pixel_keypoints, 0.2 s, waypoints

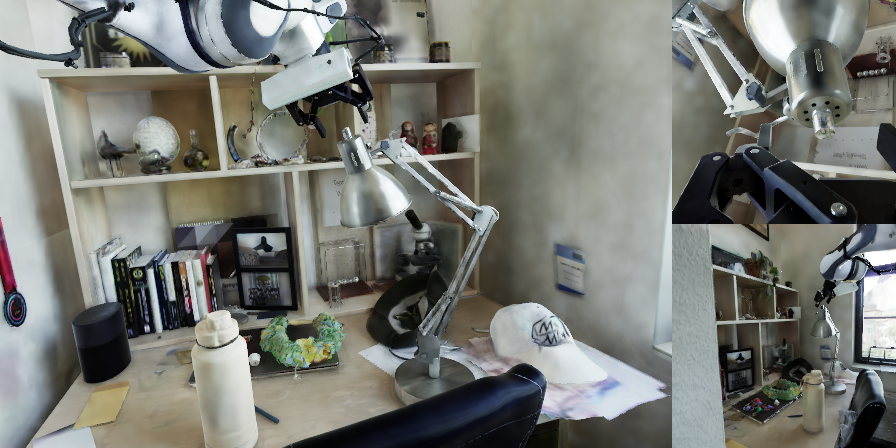R 16 -179 711, 41 53 74, -91 24 34, 80. Camera 523, -6 -98 -19

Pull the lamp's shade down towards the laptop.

R474290510536350492486375516
